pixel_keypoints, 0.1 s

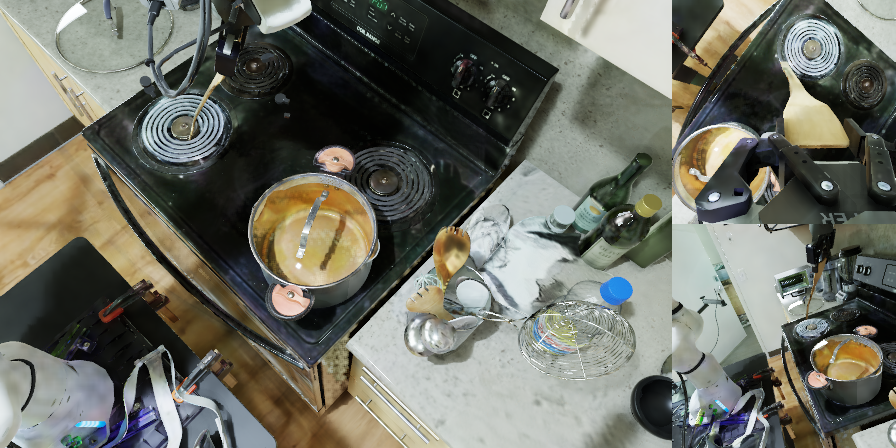R -153 -251 738, -29 25 92, 17 -94 30, 63. Camera 936, 1 -45 -89

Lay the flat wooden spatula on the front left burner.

R399166557381254557391221539
